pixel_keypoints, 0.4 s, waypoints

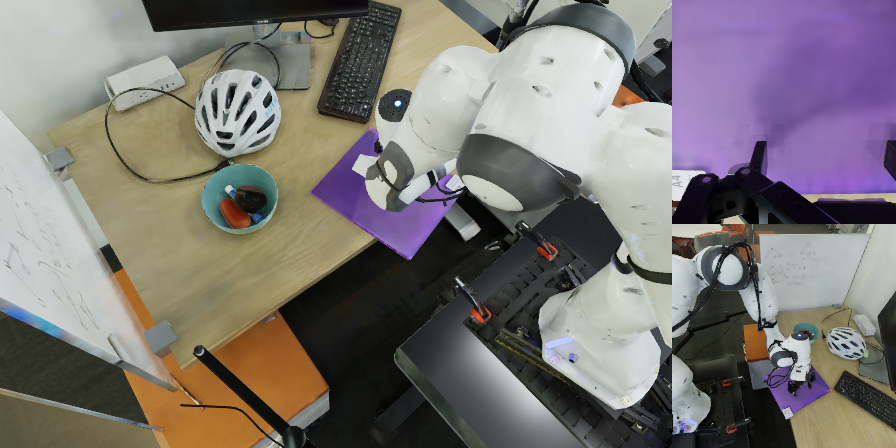R 166 -129 1158, 17 24 96, -78 -55 28, 88. Camera 987, 1 -46 -89

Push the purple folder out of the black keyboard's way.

R599357522616406521578374519
